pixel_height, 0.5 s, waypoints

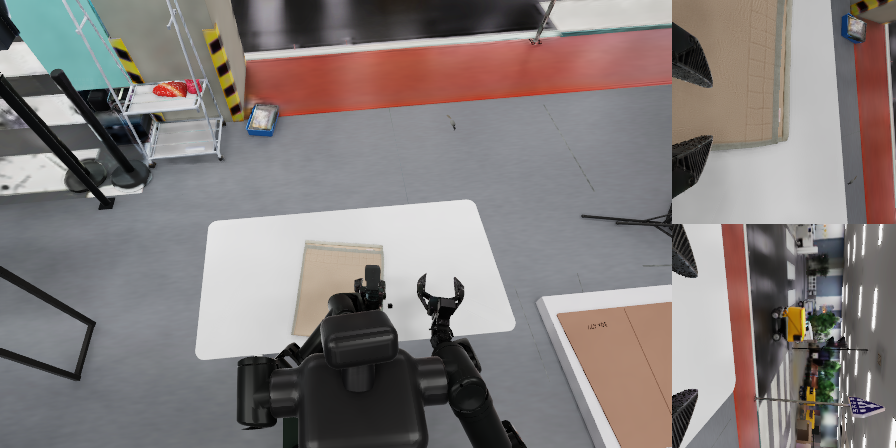R 342 1256 575, 16 10 98, 99 -1 -16, 94. L 92 1297 560, 4 69 72, 100 0 -5, 47. Camera 1428, -2 85 53, 100 2 0

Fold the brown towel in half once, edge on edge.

R440271172501499500500 L376281112500501501497
